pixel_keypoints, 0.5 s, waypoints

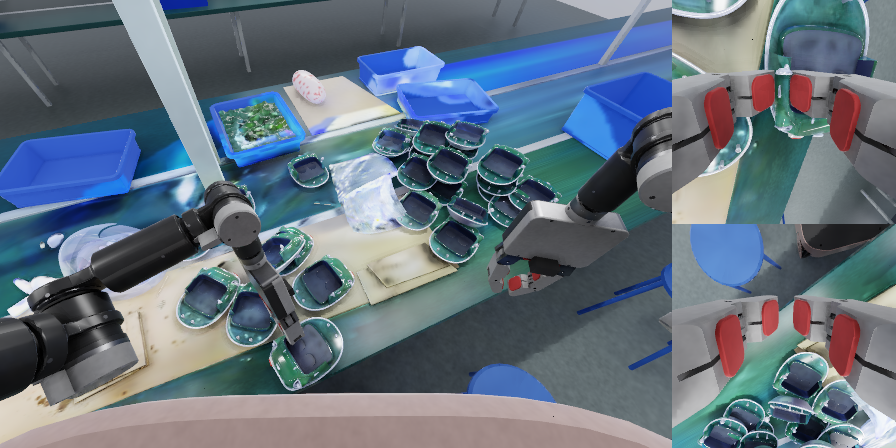R 389 147 673, -2 61 79, -97 -21 14, 20. L -112 280 736, 18 78 60, 57 42 -71, 14. Base. Camera 808, 1 -61 -79

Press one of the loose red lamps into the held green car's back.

R694554500677598499655591501 L444625519460672522455662514 B500500500
